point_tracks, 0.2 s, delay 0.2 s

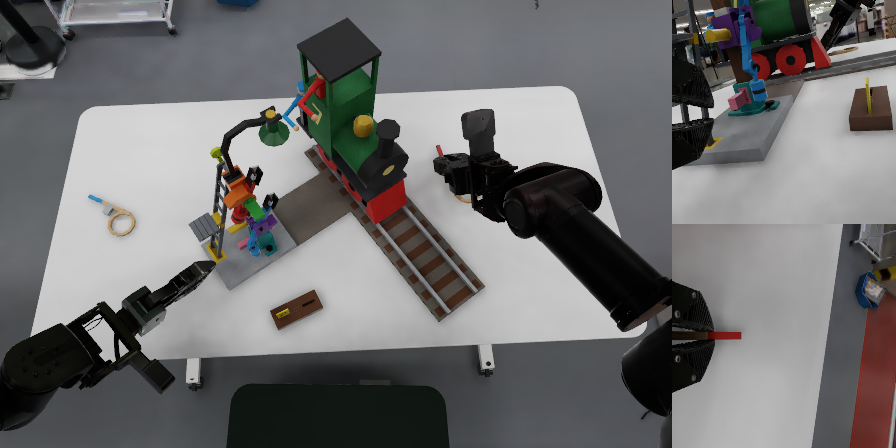R 237 -141 954, -13 -35 93, 97 -22 5, 7. L -242 80 832, 62 -50 60, -39 46 79, 11. Camera 856, -1 -39 -92
0: (466.8, 172.8, 0.842)
1: (438.4, 161.0, 0.953)
2: (450.4, 158.3, 0.955)
10: (154.1, 304.4, 0.760)
11: (207.7, 269.0, 0.844)
12: (210.3, 262.8, 0.820)

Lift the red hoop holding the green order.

0: (481.0, 174.2, 0.793)
1: (451.6, 161.1, 0.904)
2: (460.5, 157.2, 0.904)
10: (154.1, 304.5, 0.760)
11: (207.4, 269.7, 0.847)
12: (210.6, 262.0, 0.817)
